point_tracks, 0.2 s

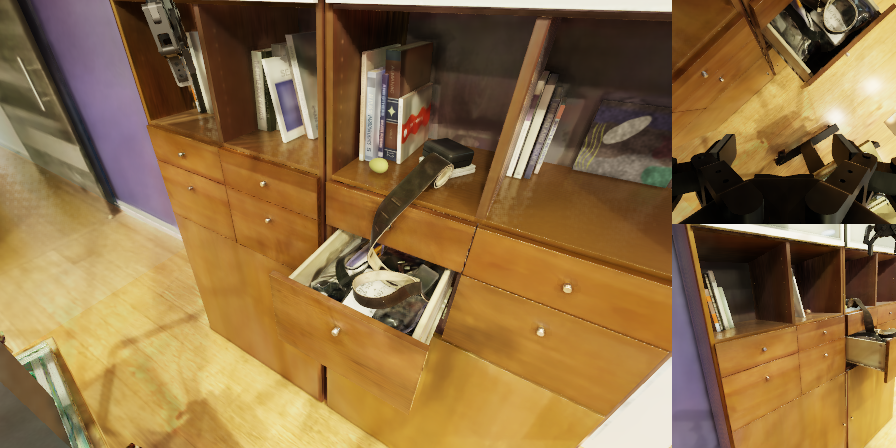R -239 -239 525, 14 78 60, 28 56 -78, 85. Camera 708, 1 -82 -57
0: (151.0, -17.3, 0.452)
1: (189.3, 68.8, 0.566)
2: (184.2, 81.8, 0.483)

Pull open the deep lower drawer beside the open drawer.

0: (186.5, 17.3, 0.502)
1: (216.9, 89.3, 0.617)
2: (222.2, 102.9, 0.536)
